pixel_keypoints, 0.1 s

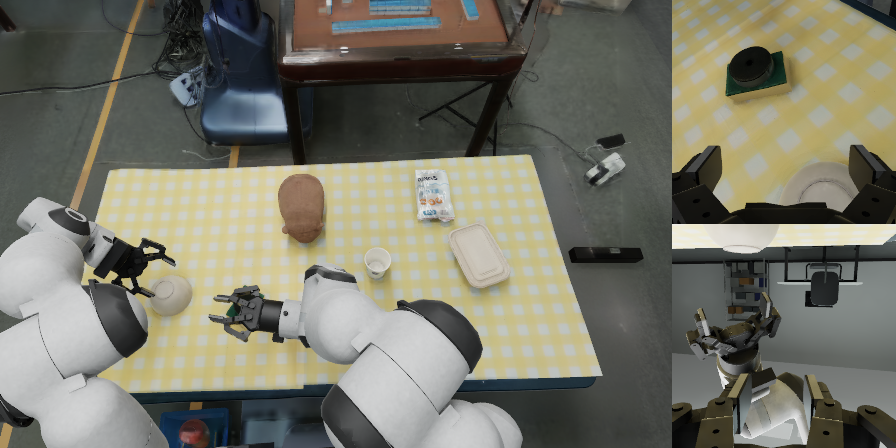R -279 203 983, -99 -12 8, -14 88 -45, 36. L -449 142 1064, 68 53 52, -53 83 -15, 85. Camera 1147, -1 -45 -89

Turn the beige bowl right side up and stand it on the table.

R433636500387609500381643500 L291553479312606507341569502
